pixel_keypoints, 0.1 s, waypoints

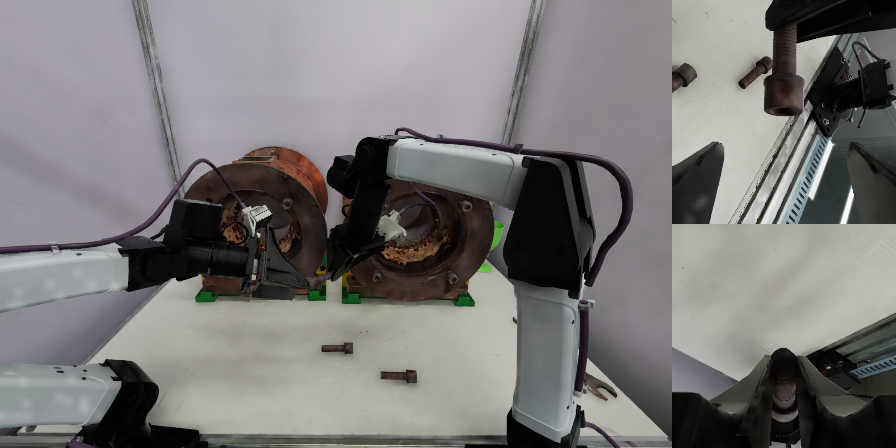R -1 96 548, -20 84 51, 55 53 -64, 13. L -80 116 503, 92 17 36, 40 -45 -79, 73. Camera 500, 0 -93 -37

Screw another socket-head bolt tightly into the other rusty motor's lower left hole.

R513500505497570495502579511 L388584502465582496451604505
